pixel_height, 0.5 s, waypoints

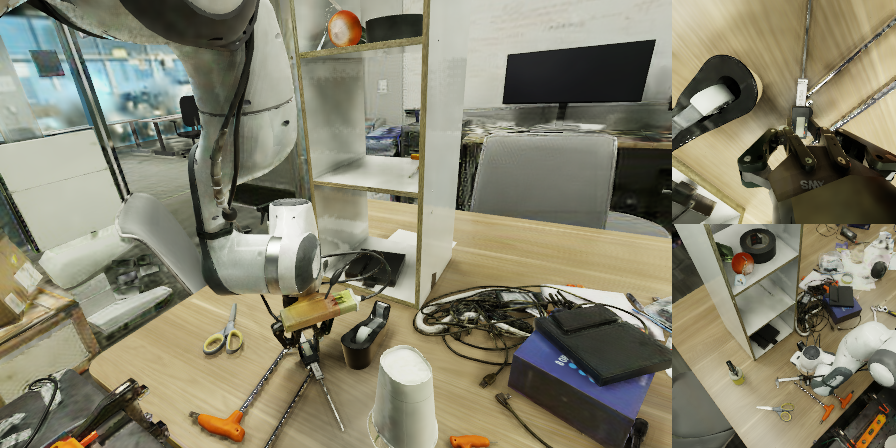R -101 542 548, 0 100 0, -92 0 -40, 30. Camera 563, -3 41 91, 100 7 0

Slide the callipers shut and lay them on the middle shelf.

R306334066500500500470
